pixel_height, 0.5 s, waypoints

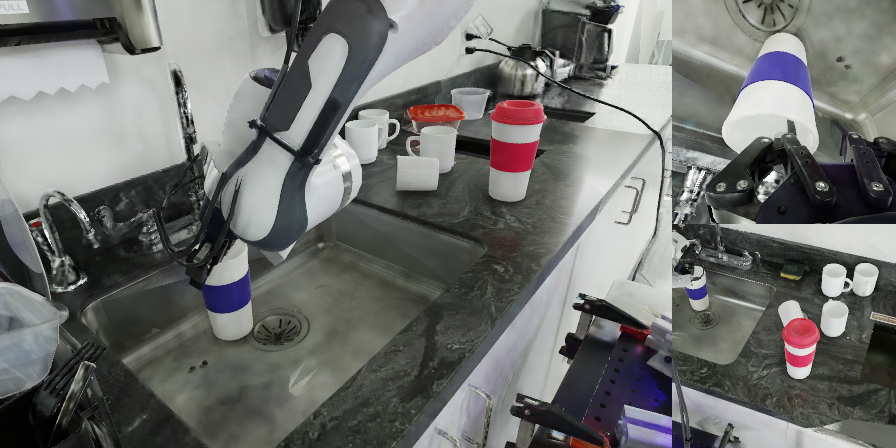R -219 385 588, -45 87 20, -29 7 -96, 38. Camera 384, -2 46 89, 100 4 0

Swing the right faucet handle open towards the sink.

R223214079501499500512
